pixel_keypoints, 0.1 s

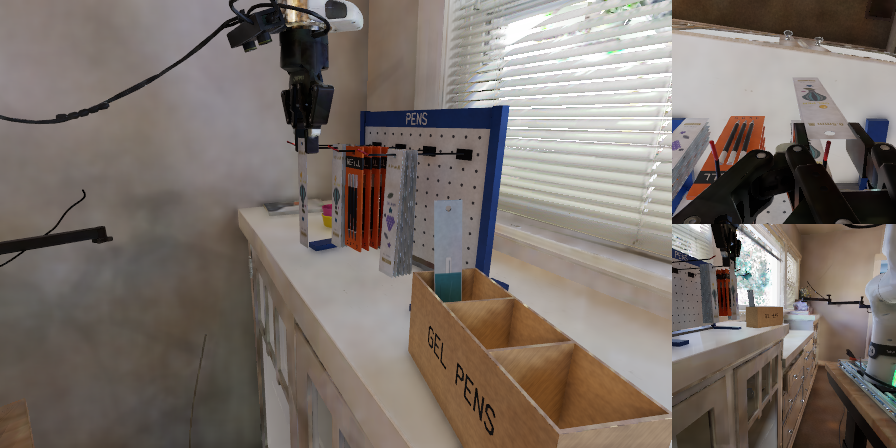R -48 -129 597, 0 96 27, -51 -23 83, 33. Camera 272, 0 -96 -27

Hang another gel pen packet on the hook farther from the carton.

R473265506480383516470381496
